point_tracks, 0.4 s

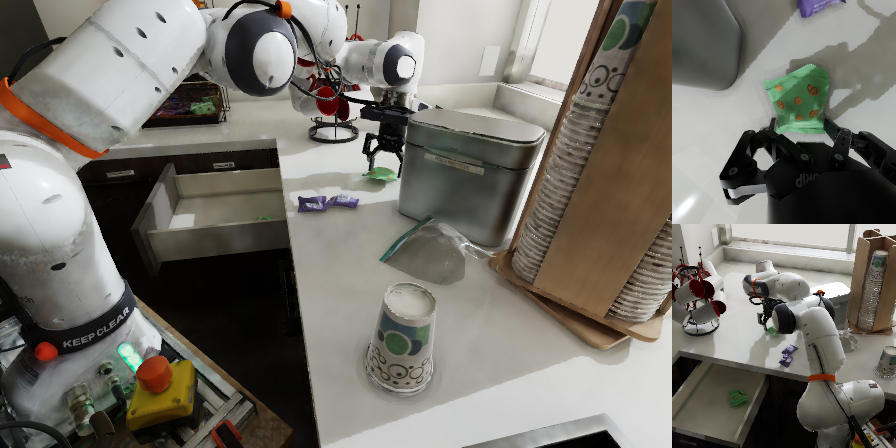R 138 -141 933, -11 92 38, -86 -28 43, 85. Camera 407, 0 -83 -55
0: (392.5, 130.5, 0.888)
1: (402.4, 178.2, 0.911)
2: (368.3, 170.2, 0.955)

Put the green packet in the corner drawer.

0: (389.2, 131.6, 0.883)
1: (400.4, 179.2, 0.906)
2: (364.5, 172.5, 0.941)
